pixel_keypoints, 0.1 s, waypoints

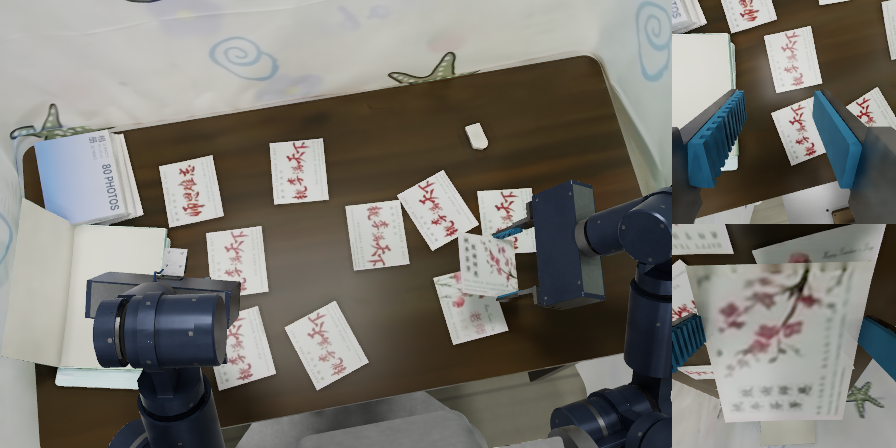R 249 62 1149, -52 27 81, 0 95 -31, 90. L -191 77 1010, 4 -7 100, 100 7 -3, 38. Camera 1211, 0 -31 -95

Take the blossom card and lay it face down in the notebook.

R693530506621511492628614493 L344606501388588501341583501
